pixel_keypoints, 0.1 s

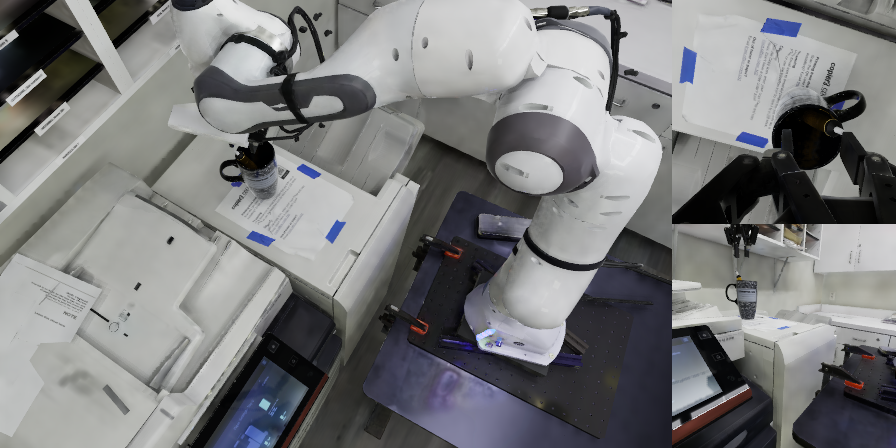R -185 -161 927, 1 44 90, -96 -26 13, 41. Camera 1020, 0 -43 -90

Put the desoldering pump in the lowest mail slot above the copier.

R394321511421390507393372513
